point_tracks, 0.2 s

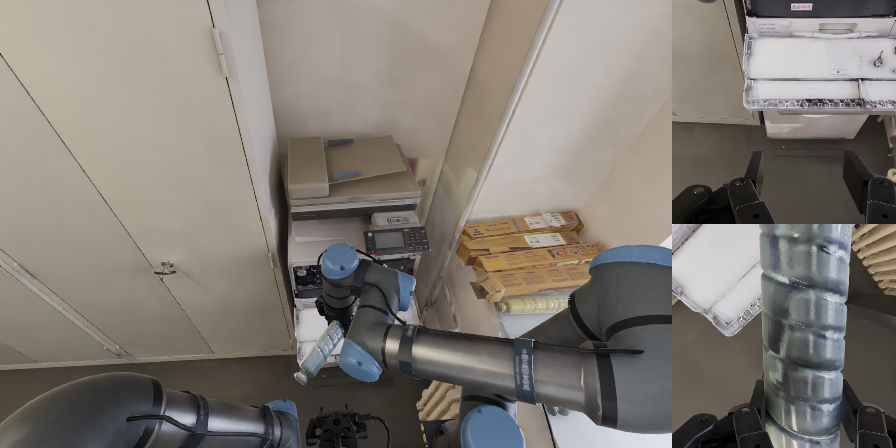R 8 285 854, 0 69 72, 81 42 -41, 49. L -5 477 795, -7 -2 100, 99 -8 7, 57. Camera 983, 0 -69 -72
0: (339.0, 306.1, 0.767)
1: (328.7, 321.3, 0.868)
2: (349.4, 335.3, 0.840)
10: (338.0, 445.6, 0.676)
11: (349.3, 409.5, 0.798)
12: (319.1, 413.2, 0.793)

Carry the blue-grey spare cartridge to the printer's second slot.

0: (331.5, 312.7, 0.814)
1: (327.3, 331.2, 0.904)
2: (336.7, 334.7, 0.897)
10: (337.9, 445.5, 0.676)
11: (349.3, 409.5, 0.798)
12: (319.0, 413.2, 0.793)
